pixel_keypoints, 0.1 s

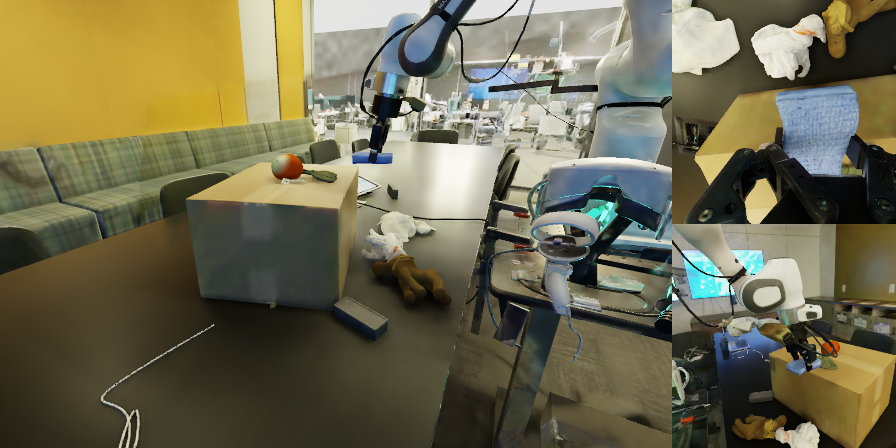R 111 -189 905, -16 89 42, -29 36 -89, 59. Camera 483, 0 -93 -37

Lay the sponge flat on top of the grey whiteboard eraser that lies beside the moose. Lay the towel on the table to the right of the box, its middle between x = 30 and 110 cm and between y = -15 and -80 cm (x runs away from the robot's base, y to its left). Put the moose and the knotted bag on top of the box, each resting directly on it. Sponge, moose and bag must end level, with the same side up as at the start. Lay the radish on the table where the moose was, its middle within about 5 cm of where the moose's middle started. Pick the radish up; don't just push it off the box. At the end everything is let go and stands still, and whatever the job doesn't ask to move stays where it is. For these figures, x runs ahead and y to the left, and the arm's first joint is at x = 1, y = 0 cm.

R557346462548411446545415484
